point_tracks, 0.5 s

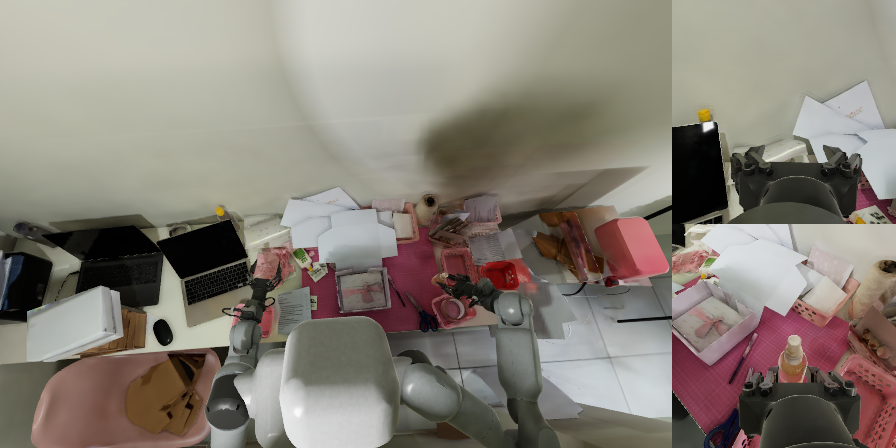R 412 217 1211, -42 -11 90, 71 -66 25, 40. L -260 144 1191, 10 -79 60, 99 8 -6, 89. Camera 1364, -1 -38 -92
0: (466.1, 288.8, 1.103)
1: (436.7, 285.0, 1.204)
2: (446.2, 274.3, 1.219)
10: (260.5, 290.3, 1.119)
11: (282.3, 262.8, 1.188)
12: (254.3, 260.3, 1.195)

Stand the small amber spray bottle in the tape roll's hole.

0: (483.4, 306.9, 1.083)
1: (453.0, 300.6, 1.185)
2: (461.0, 291.4, 1.198)
